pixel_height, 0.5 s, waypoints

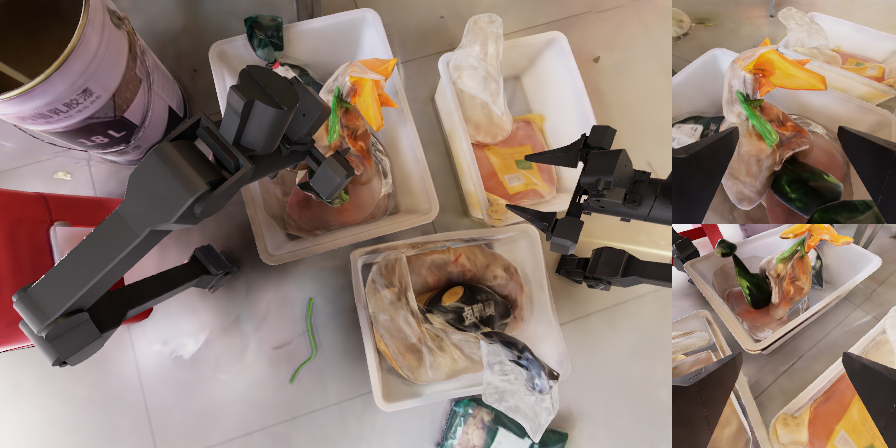R 325 436 115, -69 65 32, 41 -1 91, 86. L 2 436 195, 58 64 50, 68 -3 -73, 86. Camera 723, 4 99 11, 100 -4 0

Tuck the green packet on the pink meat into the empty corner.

R524183287 L329152282458456481501
